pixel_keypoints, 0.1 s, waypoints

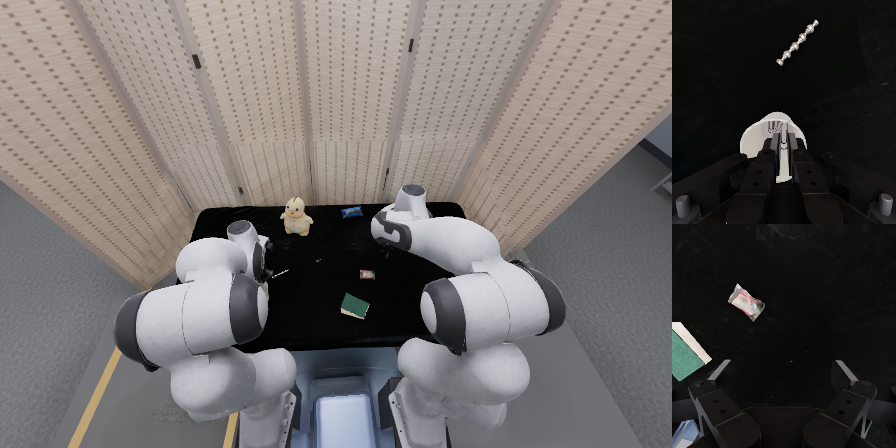R 232 102 1079, -1 63 78, 84 -42 35, 85. L -296 219 1076, -1 64 77, 97 20 -15, 7. Camera 1109, 1 -63 -78

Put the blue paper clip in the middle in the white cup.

R564511500549546501567531498 L415564496424588498420587497
